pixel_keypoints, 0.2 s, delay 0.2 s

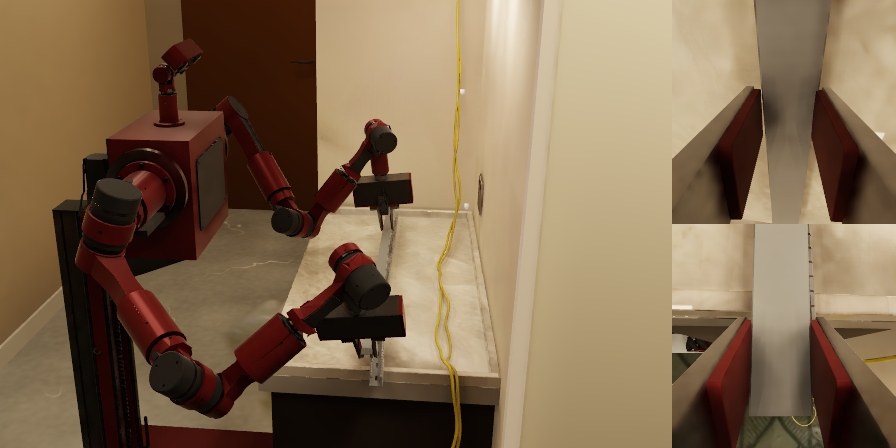R 60 240 1502, 15 64 76, 99 -7 -14, 23. L 142 1 2187, 14 86 50, -99 7 14, 23. Camera 829, 0 -94 -34

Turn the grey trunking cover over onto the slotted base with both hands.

R528636510525687508535688511 L549451508545508507552508509
